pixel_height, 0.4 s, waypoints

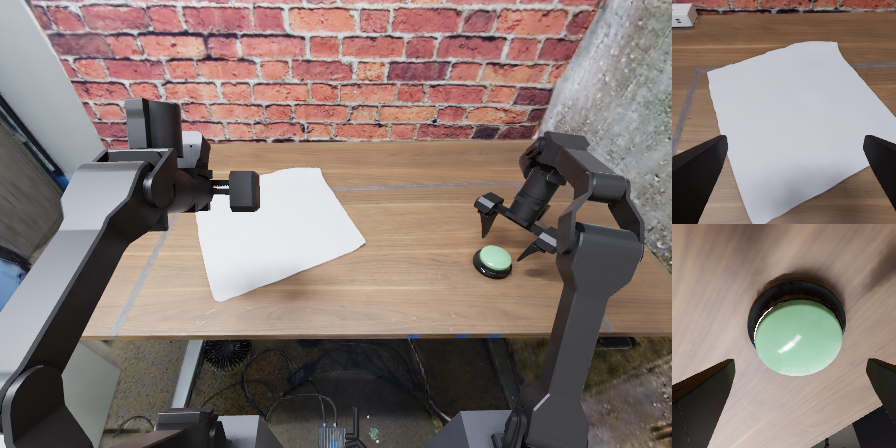R 378 572 469, -17 98 -15, 61 -2 -79, 86. L -216 363 423, 1 65 76, 100 1 -1, 86. Camera 642, -1 73 69, 100 1 0

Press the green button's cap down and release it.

R502246069500500500454 L216192279500500500500
